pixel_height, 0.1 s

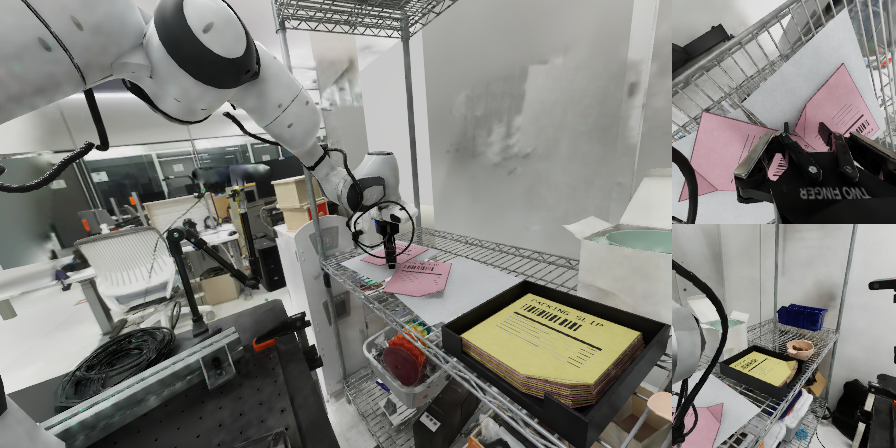R 129 316 707, 4 97 25, 14 -26 96, 56. Camera 342, -4 23 97, 99 16 0

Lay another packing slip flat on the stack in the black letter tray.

R391260026500500500496
